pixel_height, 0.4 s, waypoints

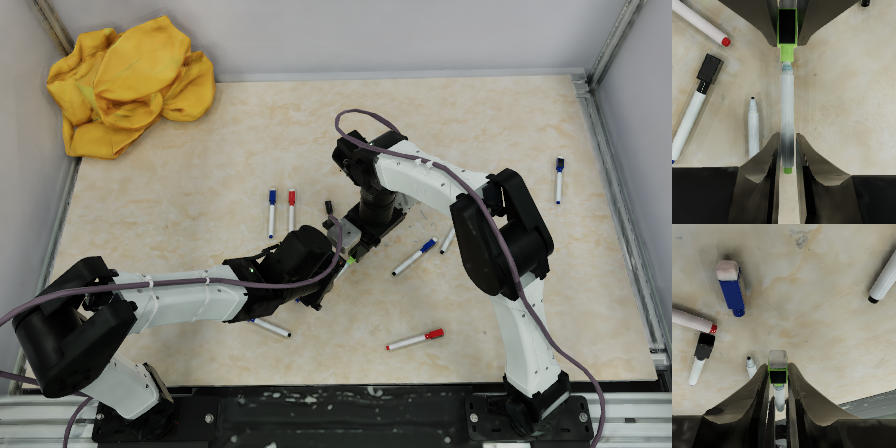R 13 924 453, -5 100 -7, 72 -1 -70, 12. L -45 921 392, 48 72 50, 73 0 -68, 8. Camera 975, -3 87 48, 100 3 0

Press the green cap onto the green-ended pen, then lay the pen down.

R352258051497498502488 L332275064504500496492
